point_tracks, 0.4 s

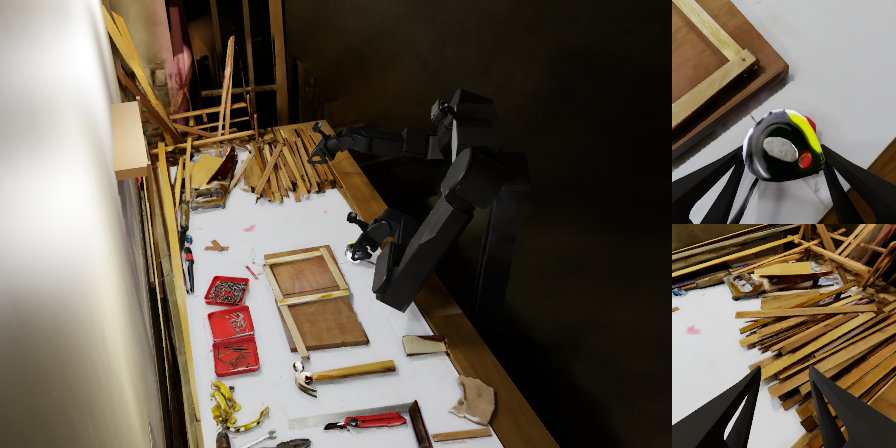R -87 -244 2274, -79 38 48, 22 -55 80, 53. L 75 86 1992, -50 56 66, 41 -52 75, 78. Camera 1228, 0 -83 -56
0: (338.3, 143.2, 2.216)
1: (309.7, 162.2, 2.244)
2: (314.7, 152.9, 2.303)
10: (379.6, 230.1, 1.913)
11: (365.0, 242.6, 2.029)
12: (353.5, 259.5, 1.956)

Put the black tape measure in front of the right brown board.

0: (338.3, 143.2, 2.217)
1: (309.7, 162.2, 2.244)
2: (314.7, 152.9, 2.303)
10: (379.2, 230.9, 1.916)
11: (363.3, 245.9, 2.021)
12: (355.3, 258.1, 1.969)
